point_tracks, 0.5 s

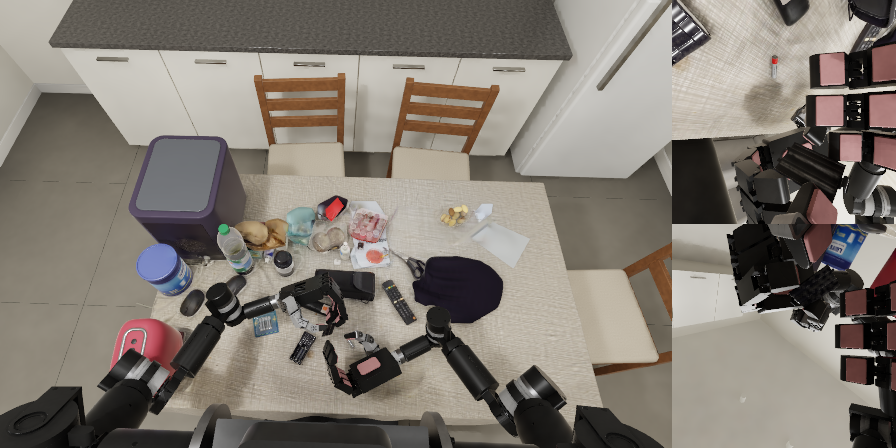R 16 357 1173, -80 -20 56, -58 7 -81, 60, tips -27 91 160, -22 152 178, -29 173 153, -25 194 127. L -16 308 1170, 63 36 -68, -76 10 -65, 24, tips -19 -99 157, -25 -140 155, -40 -139 115, -40 -158 90. Camera 1371, 0 -47 -88
0: (374.9, 356.0, 1.106)
1: (348.5, 336.5, 1.205)
2: (333.7, 344.6, 1.141)
3: (-0.027, 0.091, 0.160)
4: (-0.022, 0.152, 0.178)
5: (-0.029, 0.173, 0.153)
6: (-0.025, 0.194, 0.127)
10: (307.9, 304.9, 1.252)
11: (325.2, 326.7, 1.156)
12: (336.1, 322.8, 1.184)
13: (-0.019, -0.099, 0.157)
14: (-0.025, -0.140, 0.155)
15: (-0.040, -0.139, 0.115)
16: (-0.040, -0.158, 0.090)

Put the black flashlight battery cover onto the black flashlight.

0: (373.0, 355.3, 1.107)
1: (346.7, 335.9, 1.206)
2: (332.0, 343.9, 1.142)
3: (-0.026, 0.092, 0.160)
4: (-0.021, 0.153, 0.179)
6: (-0.024, 0.195, 0.128)
10: (308.3, 304.8, 1.254)
11: (326.0, 325.7, 1.157)
12: (336.7, 322.0, 1.185)
15: (-0.041, -0.139, 0.115)
